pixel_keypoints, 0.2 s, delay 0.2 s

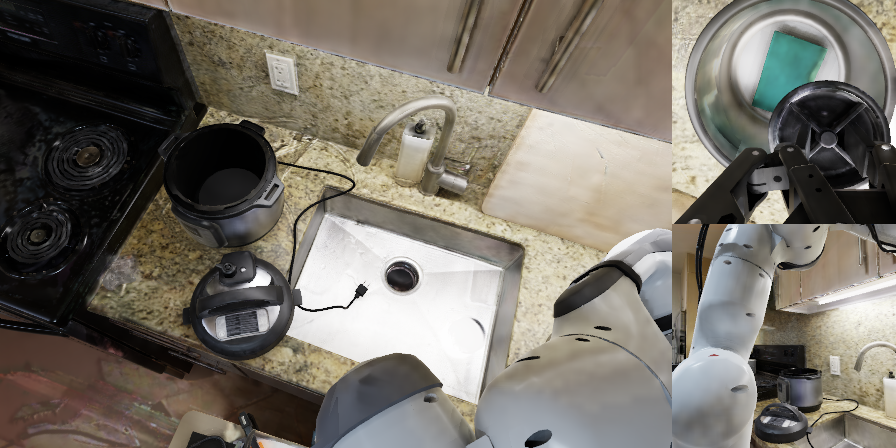R 496 213 749, 1 44 90, -99 14 -6, 26. Camera 1114, 0 -45 -89

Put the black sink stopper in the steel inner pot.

R852665503809687501798690503
